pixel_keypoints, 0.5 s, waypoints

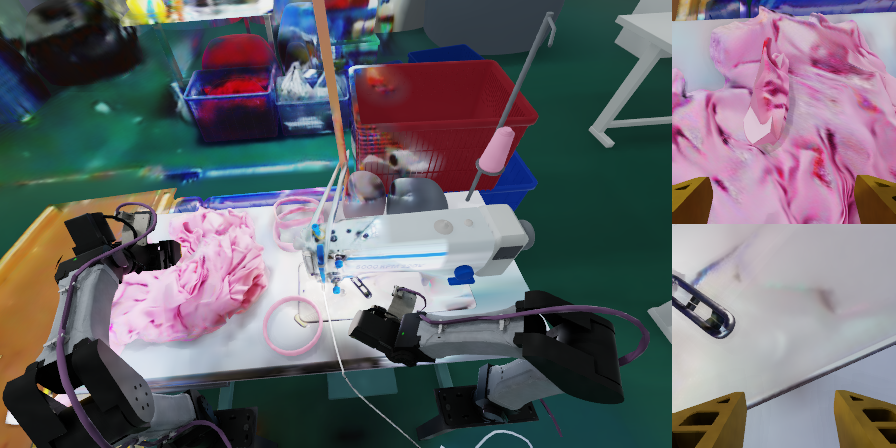R 129 237 798, 3 -6 100, 93 37 -1, 41. L -433 64 757, 1 -9 100, 100 -5 -1, 68. Camera 907, -3 -62 -78

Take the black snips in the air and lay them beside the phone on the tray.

R552672514529626500554627508 L292553500344537500306540500
